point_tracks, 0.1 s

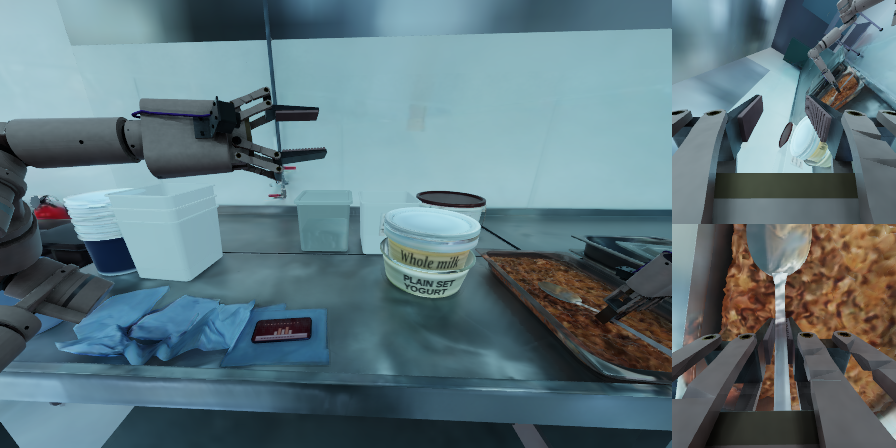R 624 211 523, -3 78 63, 99 -4 10, 12. L -30 -123 311, 95 -14 27, 18 98 -12, 50. Base. Head 0 19. Camera 452, -1 -94 -33
0: (655.9, 284.2, 0.448)
1: (602.3, 316.9, 0.521)
2: (614.7, 315.8, 0.525)
10: (217.5, 137.4, 0.279)
11: (318.2, 157.8, 0.307)
12: (309.5, 110.1, 0.315)
base: (0.000, 0.000, 0.000)
head: (0.000, 0.331)

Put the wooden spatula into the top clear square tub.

0: (657.8, 280.4, 0.445)
1: (606.1, 313.7, 0.519)
2: (613.8, 312.9, 0.521)
10: (217.7, 137.7, 0.279)
11: (318.3, 158.1, 0.307)
12: (309.6, 110.2, 0.315)
